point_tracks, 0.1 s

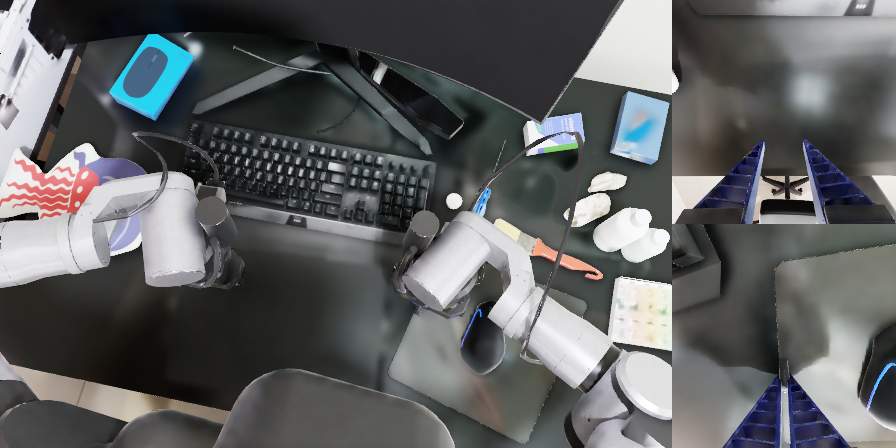R 143 131 1107, 0 25 97, 89 43 -11, 8. L -190 85 1025, 1 25 97, 99 15 -5, 45. Camera 1121, 0 -25 -97
0: (431.8, 292.3, 0.991)
1: (414.1, 299.2, 1.109)
2: (429.6, 306.8, 1.106)
10: (196.0, 264.3, 0.909)
11: (233.1, 282.3, 1.024)
12: (191.8, 275.6, 1.027)

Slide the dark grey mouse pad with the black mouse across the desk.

0: (422.9, 300.0, 0.982)
1: (408.3, 307.7, 1.099)
2: (419.5, 312.5, 1.097)
10: (196.0, 264.3, 0.909)
11: (232.9, 282.2, 1.024)
12: (191.9, 275.6, 1.027)
